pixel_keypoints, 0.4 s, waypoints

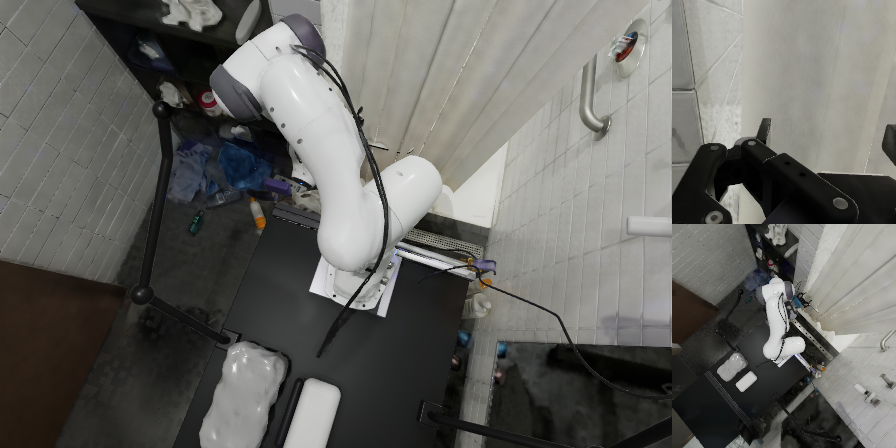R 46 -410 1177, 44 -84 32, 90 42 -12, 84. Camera 1390, 0 -30 -95

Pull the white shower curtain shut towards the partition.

done
